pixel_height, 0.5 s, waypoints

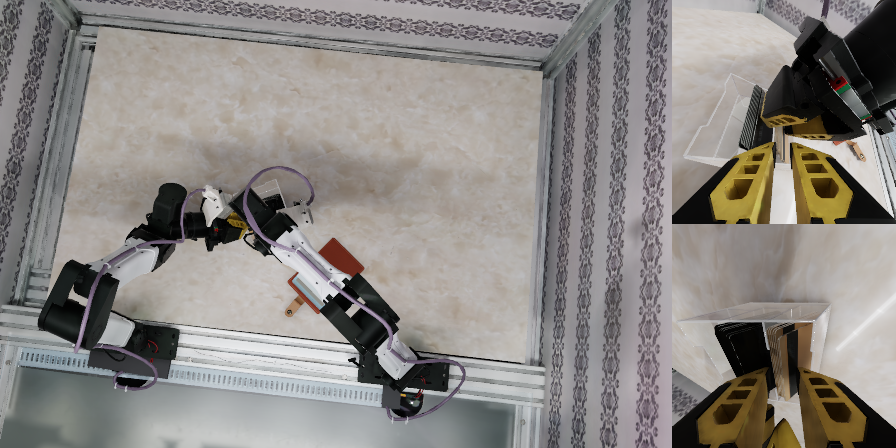R -165 1397 259, -20 94 29, 27 34 -90, 25. L -208 1377 252, 89 44 14, 32 -37 -87, 13. Camera 1451, 0 98 18, 100 0 0

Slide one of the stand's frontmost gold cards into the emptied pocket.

R264220057501501501505 L245221074500500500501
